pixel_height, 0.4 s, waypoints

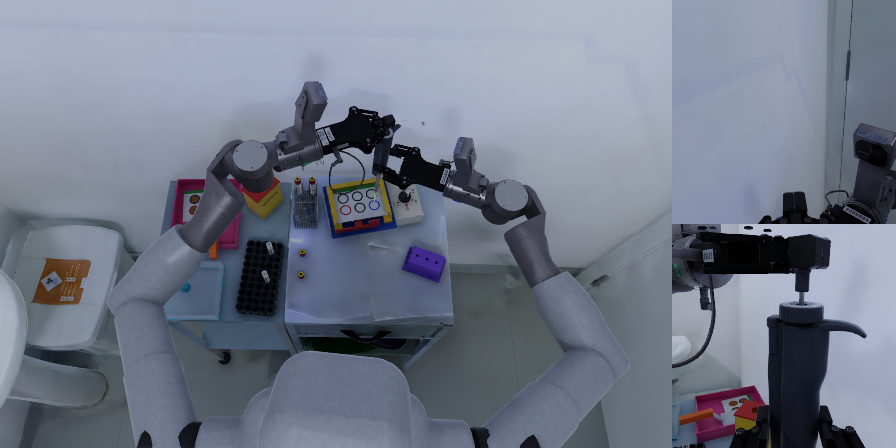R 95 837 513, -93 -4 36, 36 -2 93, 38. L 99 715 519, 94 -1 33, 33 0 -94, 0. Camera 1134, 0 92 40, 100 0 0

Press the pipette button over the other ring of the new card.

R383159294499500500462 L390127400499500501500
